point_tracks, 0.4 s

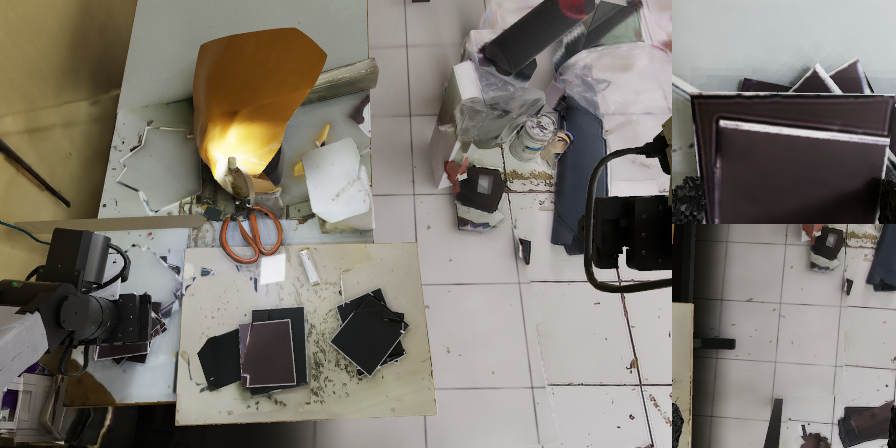R 309 3 537, -4 -6 100, 100 -4 4, 94. L -327 152 774, -5 26 97, 100 -7 7, 78. Camera 799, 0 -40 -92
0: (720.2, 236.3, 0.417)
1: (576.6, 228.5, 0.535)
2: (682.0, 224.3, 0.539)
10: (87.8, 318.2, 0.658)
11: (153.8, 321.8, 0.778)
12: (87.7, 326.9, 0.771)

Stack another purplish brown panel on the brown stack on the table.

0: (720.4, 236.4, 0.417)
1: (576.6, 228.6, 0.534)
2: (682.0, 224.4, 0.539)
10: (89.8, 318.7, 0.661)
11: (154.5, 320.8, 0.778)
12: (96.9, 325.8, 0.776)
